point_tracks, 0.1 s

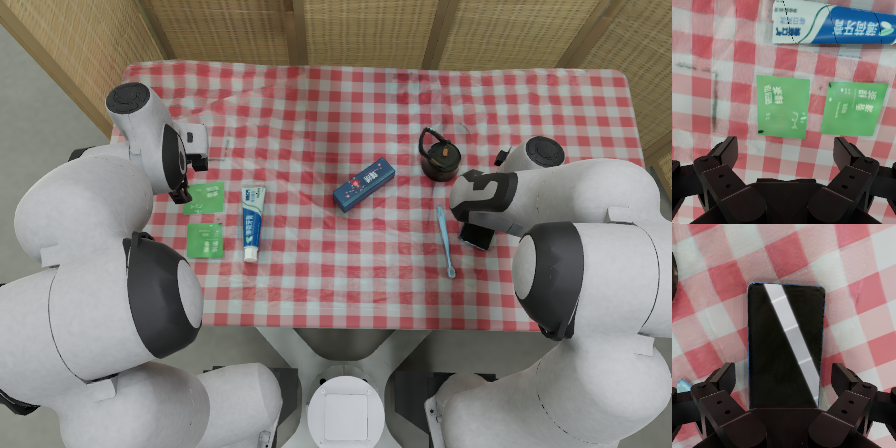R 366 -28 1119, 0 30 95, 91 40 -12, 85. L -336 -99 1039, -2 31 95, 12 95 -30, 85. Camera 1092, 0 -30 -95
0: (504.0, 194.4, 1.005)
1: (466.4, 203.8, 1.126)
2: (507.5, 220.8, 1.113)
10: (169.7, 156.1, 0.925)
11: (187.2, 201.6, 1.023)
12: (186.4, 158.9, 1.055)

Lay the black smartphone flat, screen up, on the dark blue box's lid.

0: (504.1, 194.4, 1.005)
1: (466.4, 203.8, 1.126)
2: (507.5, 220.8, 1.113)
10: (162.3, 154.1, 0.924)
11: (180.9, 199.6, 1.023)
12: (181.4, 156.8, 1.054)
